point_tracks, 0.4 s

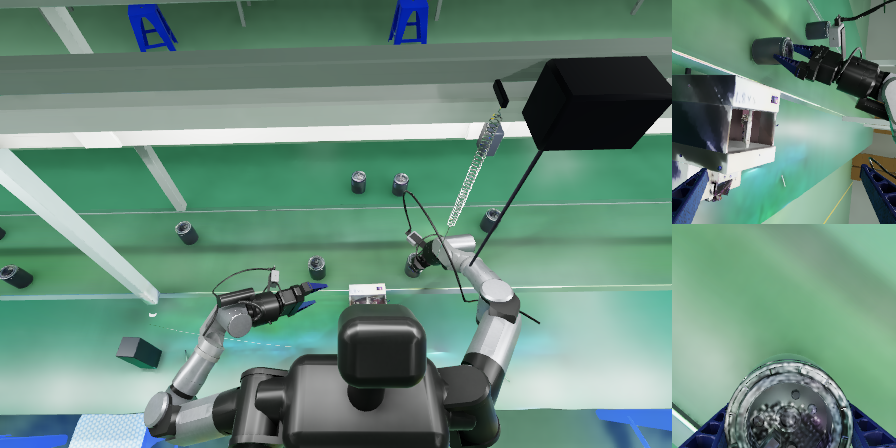R 311 147 1417, -26 23 94, 75 -56 35, 69. L -55 219 1135, 79 -15 60, 40 -62 -68, 100. Camera 1345, -3 -55 -83
0: (431.2, 257.3, 1.305)
1: (407.8, 268.6, 1.402)
2: (423.1, 255.0, 1.433)
10: (285.1, 304.7, 1.064)
11: (325.8, 284.2, 1.095)
12: (311.7, 302.9, 1.176)

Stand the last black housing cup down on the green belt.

0: (431.2, 257.8, 1.307)
1: (409.8, 267.3, 1.408)
2: (421.3, 257.1, 1.431)
10: (284.9, 305.0, 1.064)
11: (325.6, 284.2, 1.095)
12: (311.6, 303.2, 1.177)
